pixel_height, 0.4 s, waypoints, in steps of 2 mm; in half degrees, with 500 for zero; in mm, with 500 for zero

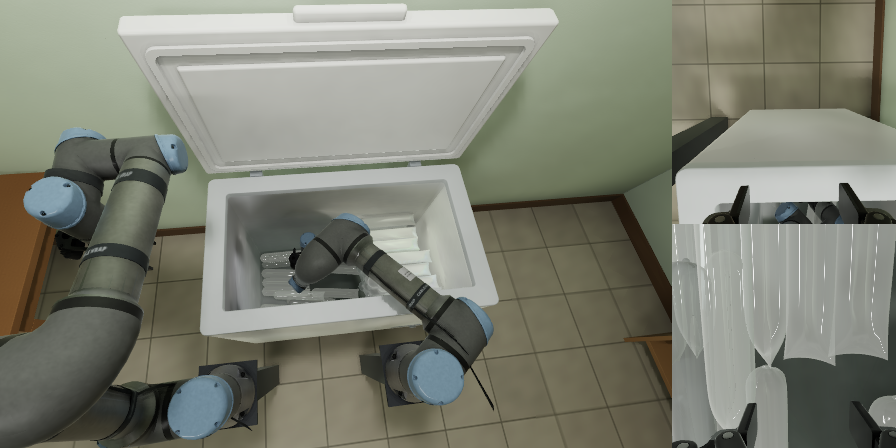R -44 1576 363, 4 95 -31, 1 31 95, 65. L -434 778 228, 0 100 0, -10 0 99, 64. Camera 1688, 5 92 39, 100 -5 0

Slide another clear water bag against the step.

R332284053497490468499 L149256455500500500499
